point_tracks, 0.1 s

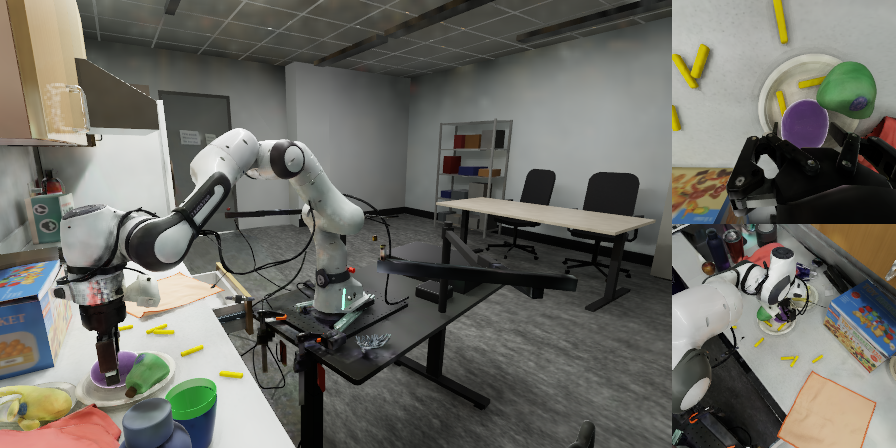R -462 308 711, 1 97 23, 51 19 -84, 88. Camera 612, 0 -98 -21
0: (105.1, 319.4, 0.684)
1: (115.6, 358.2, 0.757)
2: (113.9, 386.9, 0.666)

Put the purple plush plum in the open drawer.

0: (106.4, 320.5, 0.687)
1: (115.1, 360.0, 0.757)
2: (114.4, 388.1, 0.668)
